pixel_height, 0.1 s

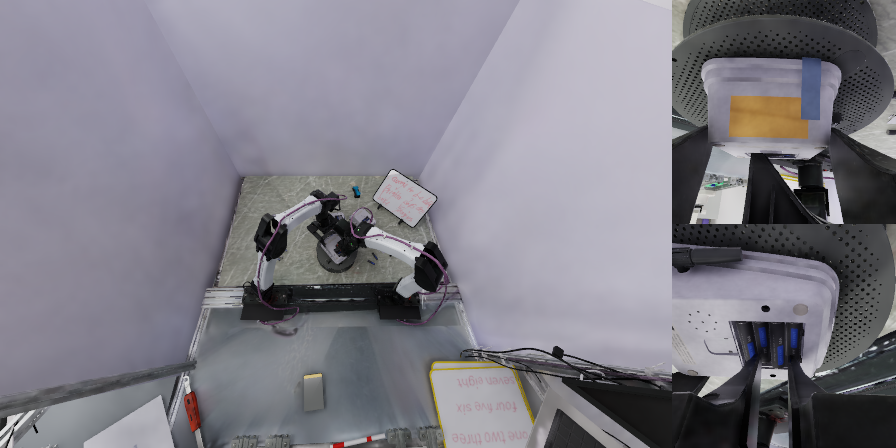R 47 856 346, -13 97 22, 60 25 -76, 18. L 2 854 410, 11 98 -15, 76 1 65, 85. Camera 972, 3 87 50, 100 -3 0

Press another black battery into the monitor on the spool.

R340251131497499504499 L328241091498499509459
